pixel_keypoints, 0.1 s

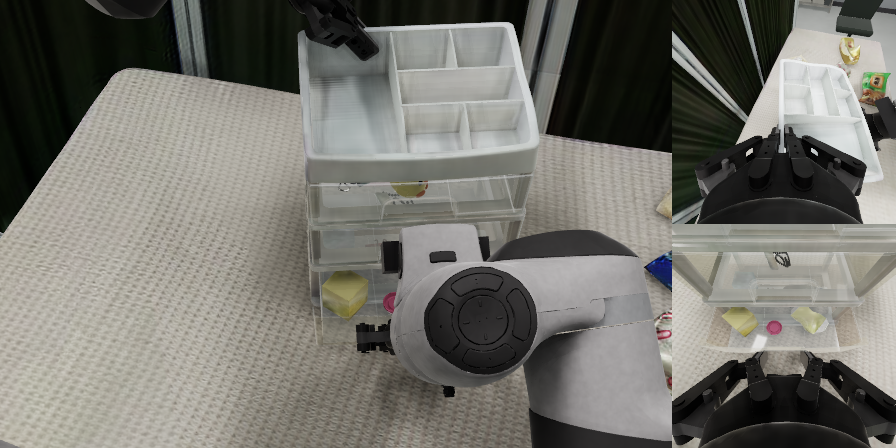R 84 113 900, -3 16 99, 100 -5 4, 53. L 24 -183 892, 61 51 61, 6 74 -67, 5. Camera 769, 0 -67 -74

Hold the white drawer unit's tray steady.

R605711472544714475632709476 L446120500524234502523216498
